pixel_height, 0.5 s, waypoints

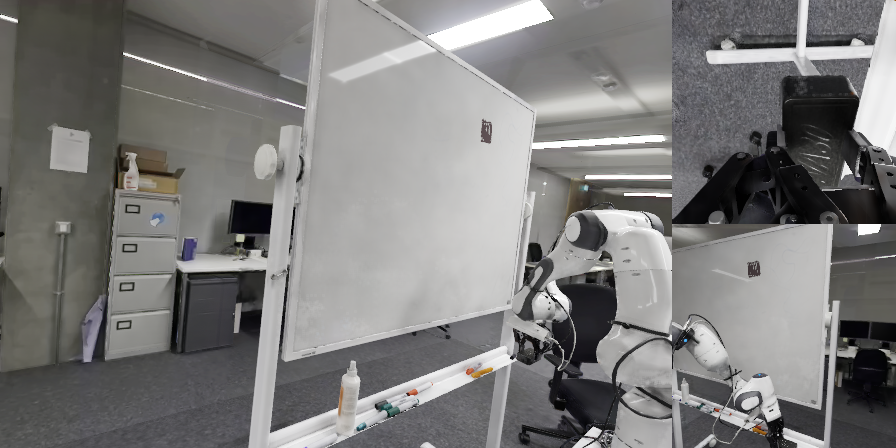R 821 498 1340, 11 97 24, -64 -12 76, 44. Camera 577, 1 5 100, 99 -12 0

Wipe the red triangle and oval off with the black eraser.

R509352059505502504461
